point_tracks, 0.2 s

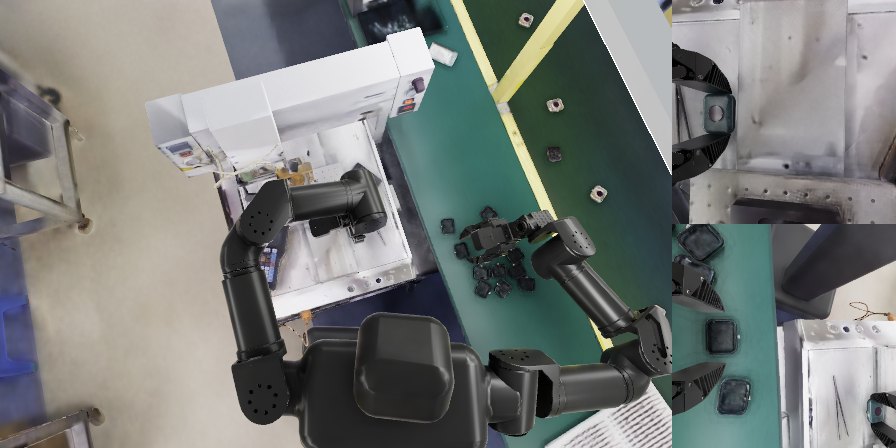R 370 68 1239, -40 30 86, -27 -94 20, 55. L 53 15 1297, 0 21 98, -28 -94 20, 45. Camera 1267, -1 -20 -98
0: (498.5, 236.3, 1.136)
1: (472.2, 261.1, 1.232)
2: (463.3, 235.6, 1.247)
10: (355.9, 220.3, 1.179)
11: (350.9, 218.8, 1.303)
12: (357.3, 239.8, 1.290)

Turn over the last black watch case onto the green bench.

0: (498.5, 236.3, 1.136)
1: (472.2, 261.2, 1.232)
2: (463.3, 235.4, 1.247)
10: (356.3, 219.0, 1.166)
11: (353.5, 224.8, 1.285)
12: (355.4, 231.3, 1.281)
